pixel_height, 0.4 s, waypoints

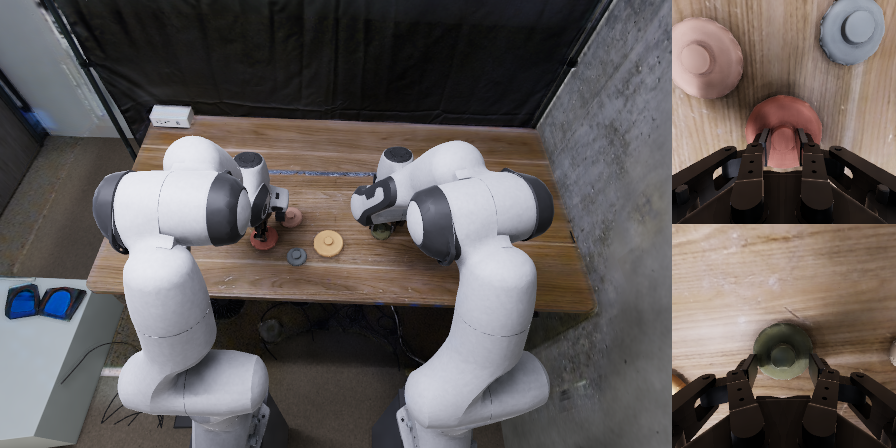R 168 1075 685, 0 100 -1, 100 0 -9, 51. L -198 1075 659, -1 100 -1, 0 -1 -100, 25. Camera 1114, 2 84 54, 100 -2 0

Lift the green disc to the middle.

R382227033501498500501 L264230035501500498475
